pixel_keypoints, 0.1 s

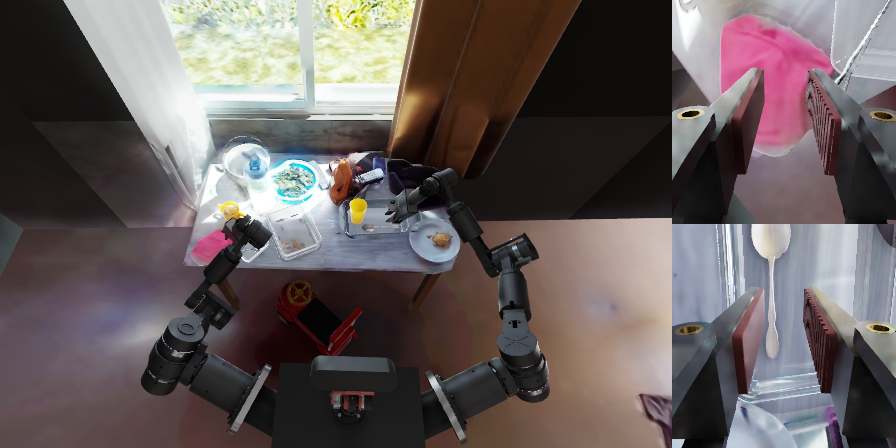R 224 -29 1500, -24 26 93, -5 -97 26, 24. L -424 68 1433, -38 20 90, 63 77 9, 26. Camera 1381, 2 -53 -85

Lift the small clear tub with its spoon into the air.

R564477500553499499552480501 L397517506400535505391518507
